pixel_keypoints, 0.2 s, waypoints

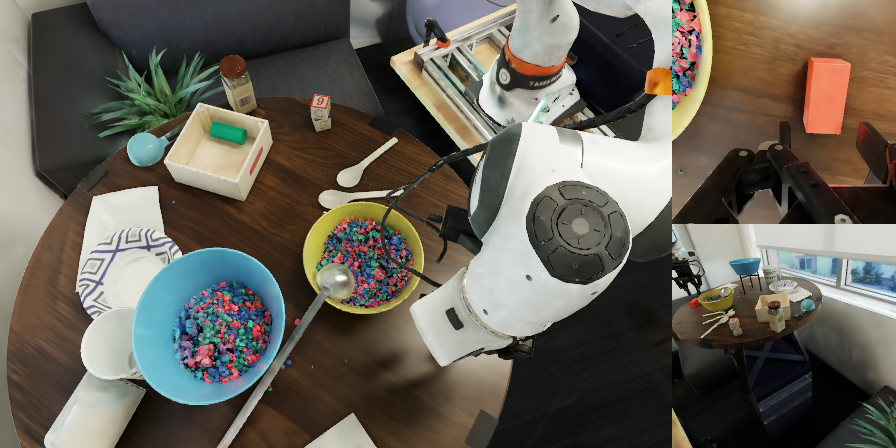R 162 156 612, 0 44 90, 93 32 -16, 54. Camera 676, -1 -45 -89

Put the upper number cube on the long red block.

R629543458577583466636612465
